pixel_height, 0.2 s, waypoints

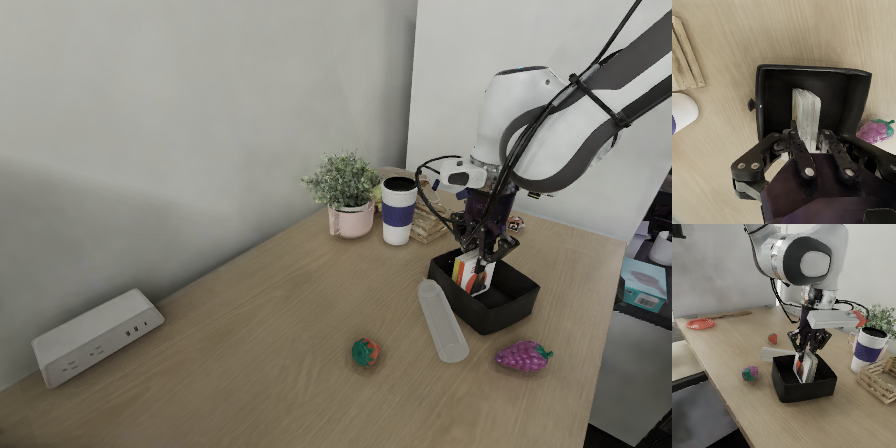R 255 413 501, -1 100 -1, 47 0 -88, 27. Camera 501, -2 53 85, 100 4 0

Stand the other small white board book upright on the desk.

R480263094501501499473
